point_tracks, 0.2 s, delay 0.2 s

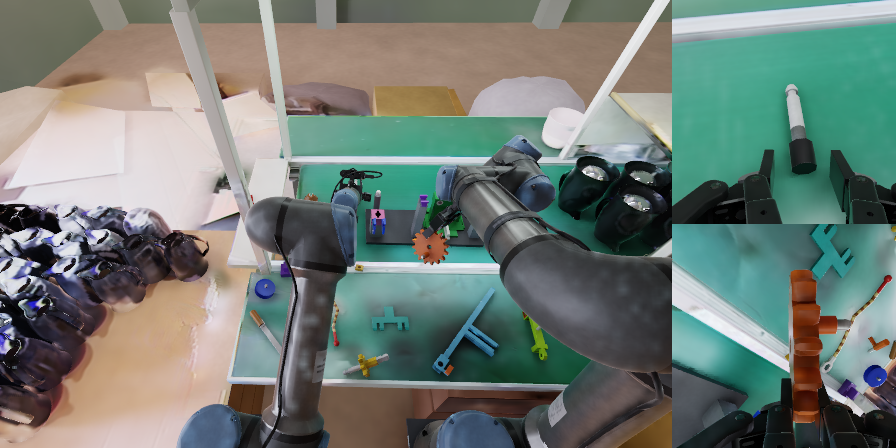R 256 24 916, -55 63 54, -60 15 -79, 15. L 71 -118 1283, 15 -19 97, 98 14 -13, 40. Camera 914, -1 -65 -76
0: (462.0, 203.7, 0.851)
1: (431.4, 231.7, 0.930)
2: (426.5, 233.9, 0.902)
10: (351.1, 196.7, 1.166)
11: (362.2, 194.3, 1.279)
12: (346.7, 192.3, 1.286)

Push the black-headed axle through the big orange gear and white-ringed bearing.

0: (462.1, 203.8, 0.851)
1: (430.4, 232.2, 0.924)
2: (427.6, 233.5, 0.908)
10: (351.1, 196.7, 1.168)
11: (357.1, 193.7, 1.284)
12: (352.0, 193.0, 1.286)
